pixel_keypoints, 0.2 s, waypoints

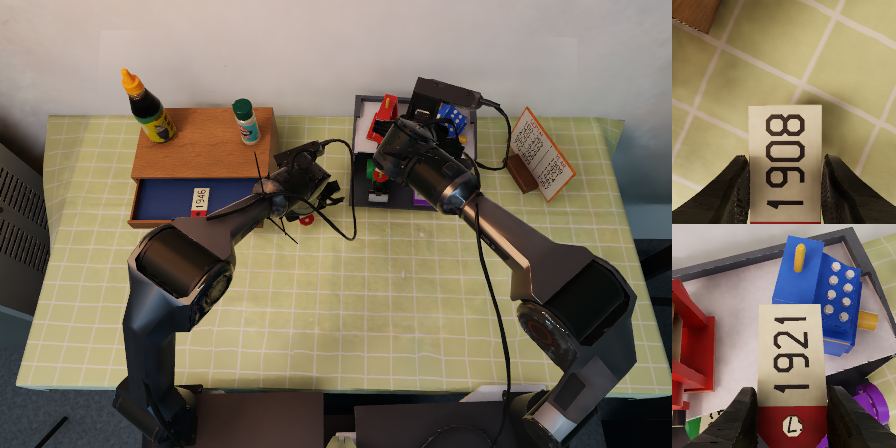R 147 -152 758, 29 -26 92, 92 33 -20, 29. L -68 -31 902, -9 21 97, 91 -37 16, 29. Camera 861, -1 -40 -91

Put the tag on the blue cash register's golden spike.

R587362485588350483599356491 L470449503474469501465475506
